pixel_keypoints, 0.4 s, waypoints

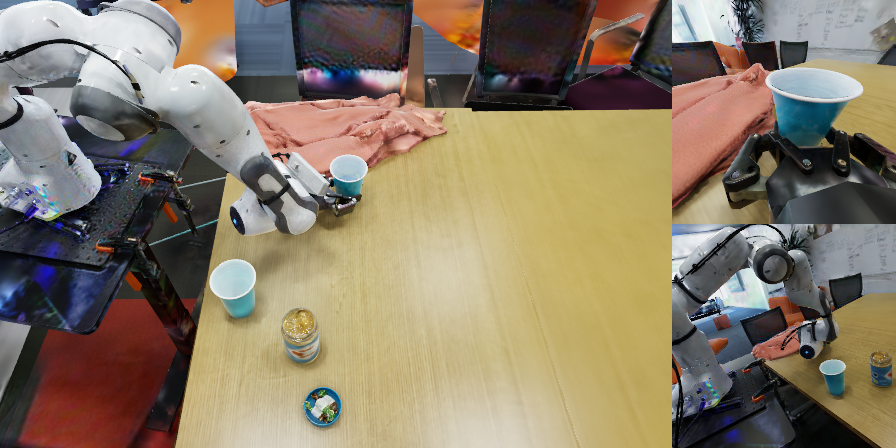R 37 -94 1234, 75 -26 61, 62 61 -50, 73. Camera 936, 0 -63 -78

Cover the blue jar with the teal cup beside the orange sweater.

R465436365494406374517435372
